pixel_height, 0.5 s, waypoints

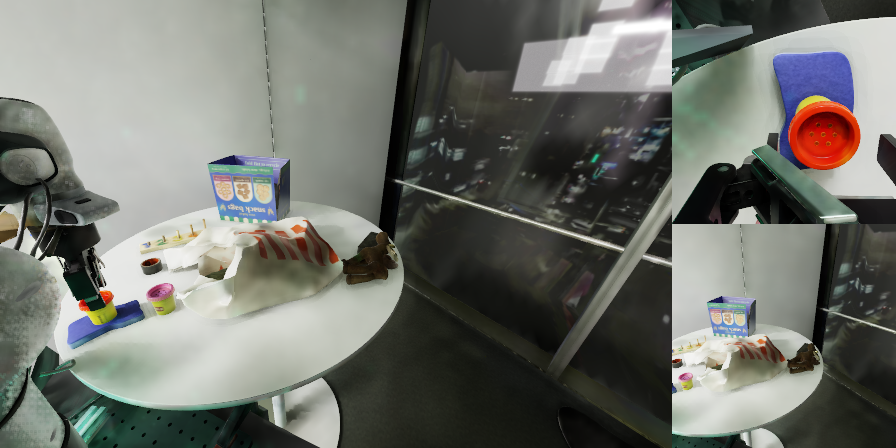R -462 356 373, 0 100 0, -64 0 77, 73. Camera 426, 2 43 90, 100 -4 0

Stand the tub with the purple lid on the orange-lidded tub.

R151274101501500500499
